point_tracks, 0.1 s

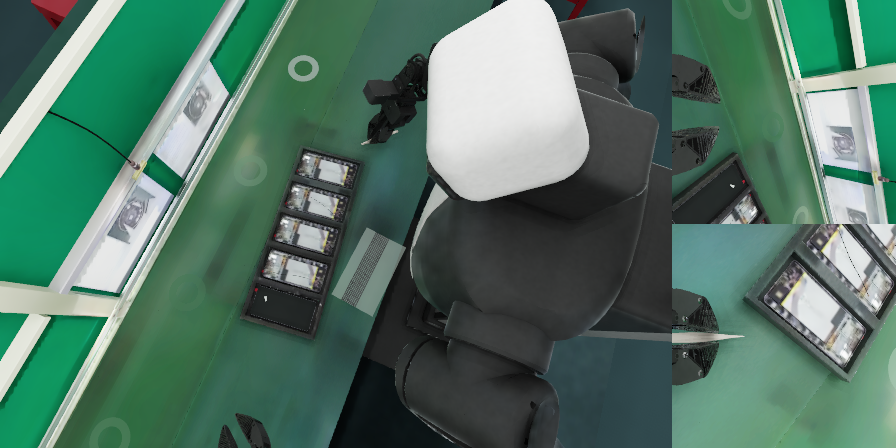R 101 -241 1012, -40 39 83, -37 -90 25, 8. L -185 361 644, -58 -37 73, 71 -67 22, 22. Camera 959, 0 -26 -97
0: (394.4, 111.2, 0.913)
1: (373.8, 143.1, 1.009)
2: (369.9, 134.7, 1.016)
10: (261.6, 484.9, 0.557)
11: (242.3, 415.4, 0.649)
12: (224.1, 434.1, 0.639)

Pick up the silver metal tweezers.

0: (393.8, 112.0, 0.912)
1: (372.3, 142.7, 1.008)
2: (369.6, 136.8, 1.013)
10: (261.5, 485.1, 0.557)
11: (242.1, 415.7, 0.648)
12: (224.3, 434.0, 0.639)
